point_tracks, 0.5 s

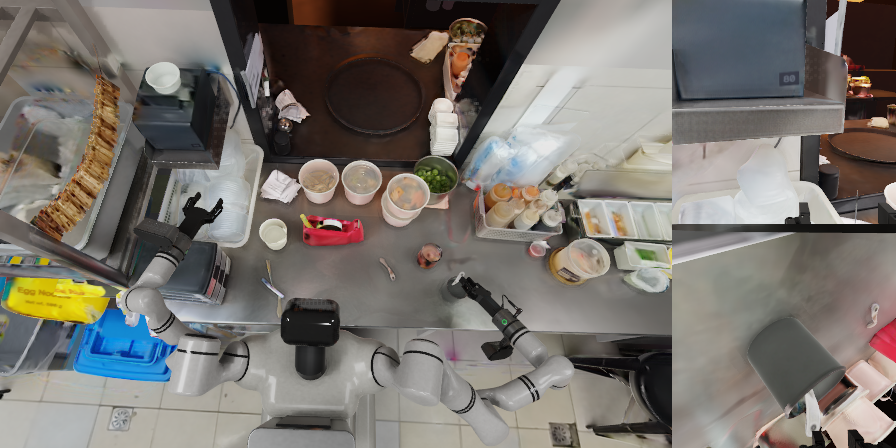R 399 176 1099, -40 -56 72, -82 -14 -56, 25. L -365 -68 1029, 29 -76 59, 96 27 -12, 62. Camera 1185, 2 -40 -92
0: (494.9, 310.5, 1.012)
1: (471.2, 281.9, 1.111)
2: (462.2, 281.2, 1.086)
10: (186.1, 232.7, 0.958)
11: (221.5, 204.1, 1.024)
12: (195.3, 196.7, 1.034)

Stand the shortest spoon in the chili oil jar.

0: (481.2, 299.1, 0.983)
1: (456.9, 276.0, 1.091)
2: (446.2, 275.8, 1.069)
